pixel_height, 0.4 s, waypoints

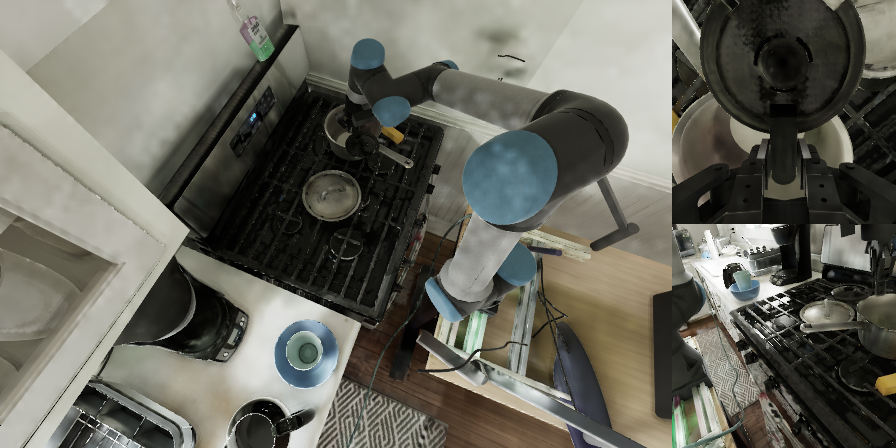R 56 779 703, -6 99 15, -93 0 -37, 19. Camera 967, 0 90 43, 100 0 0

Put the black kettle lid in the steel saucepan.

R349106177499500500481
